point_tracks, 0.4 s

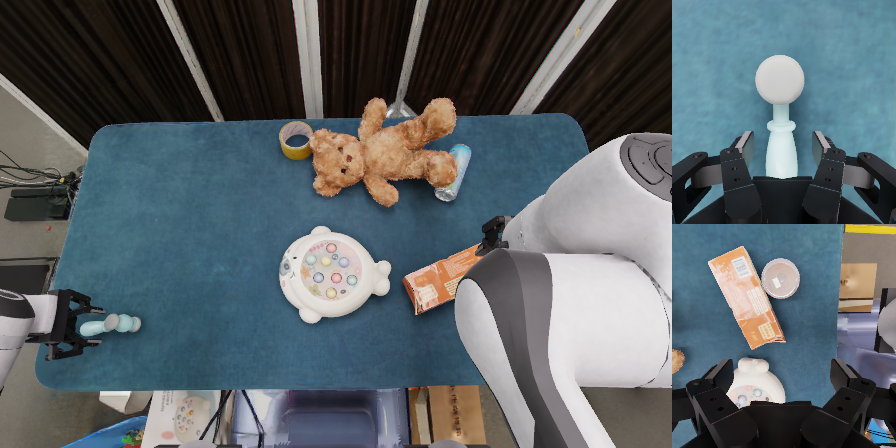R 227 88 542, 0 38 92, 0 92 -38, 85. L -527 225 788, 26 33 91, 10 92 -37, 52. Camera 854, -1 -37 -93
0: (525.9, 258.8, 0.431)
1: (481.9, 249.2, 0.562)
2: (493.4, 318.2, 0.522)
10: (39.5, 322.2, 0.680)
11: (92.3, 344.2, 0.775)
12: (97.0, 310.2, 0.802)

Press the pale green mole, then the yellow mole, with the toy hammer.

10: (46.1, 322.3, 0.692)
11: (97.3, 343.8, 0.788)
12: (101.7, 310.4, 0.814)
